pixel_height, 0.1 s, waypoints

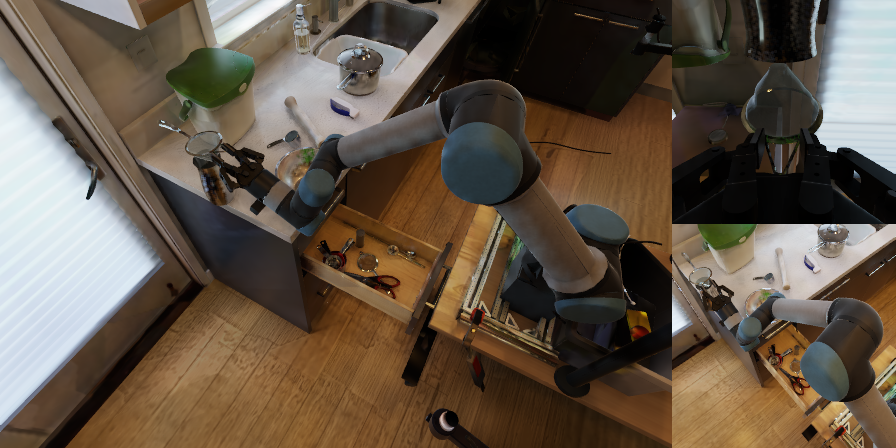R -287 635 670, -79 -38 47, -51 1 -86, 32. Camera 853, 0 81 58, 100 0 0

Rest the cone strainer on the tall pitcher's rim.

R223160191500500499468
